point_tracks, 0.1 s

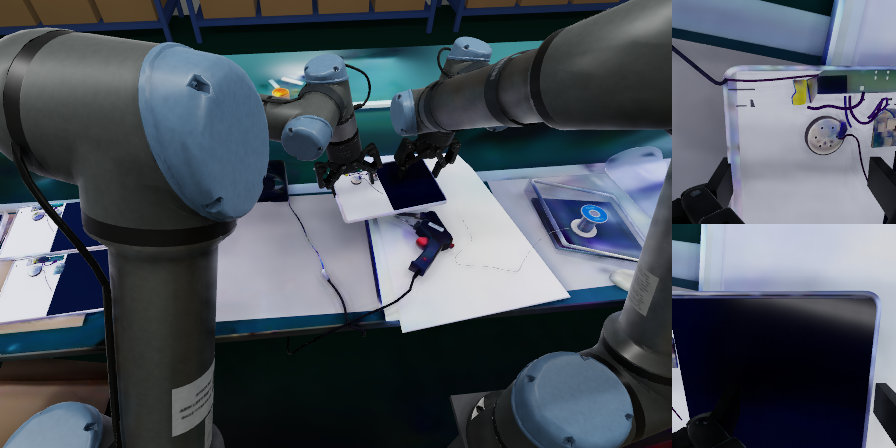R 198 -115 952, -19 68 70, 95 -7 32, 88. L 41 -84 925, 19 61 77, 94 -33 3, 88. Camera 727, 0 -66 -75
0: (435.3, 135.1, 0.868)
1: (397.4, 177.3, 0.935)
2: (436.2, 176.0, 0.969)
10: (344.2, 150.5, 0.833)
11: (374.6, 181.1, 0.926)
12: (331.8, 196.1, 0.924)

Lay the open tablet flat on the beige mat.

0: (430.7, 138.2, 0.858)
1: (392.5, 180.5, 0.925)
2: (431.7, 179.2, 0.960)
10: (340.5, 154.1, 0.824)
11: (372.0, 184.3, 0.917)
12: (328.7, 199.4, 0.916)
